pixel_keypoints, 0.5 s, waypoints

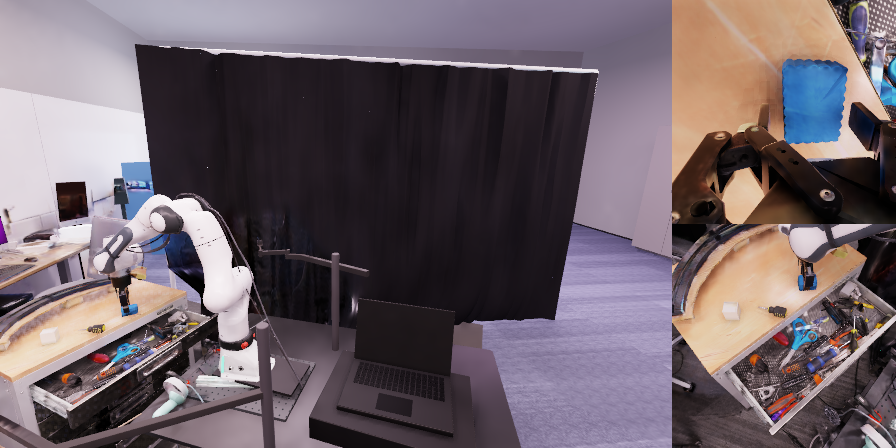R -956 385 1472, 1 97 24, 50 20 -84, 64. Camera 755, 0 -97 -24

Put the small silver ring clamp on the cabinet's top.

R279584454285617456283628454
